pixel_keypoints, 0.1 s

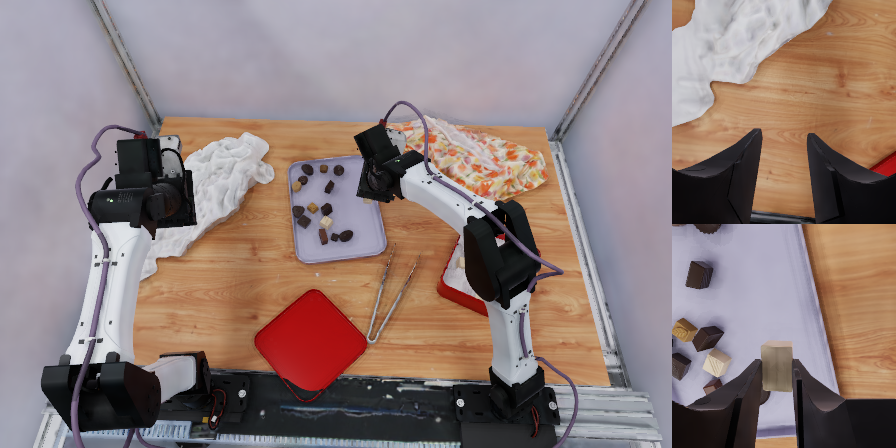R 79 -75 1066, -9 -9 99, 97 20 11, 22. L -297 -20 874, -4 -15 99, 100 -7 3, 32. Camera 976, -1 -52 -86

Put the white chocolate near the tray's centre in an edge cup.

R561459475543451477556455477 L327497500360483500336486500
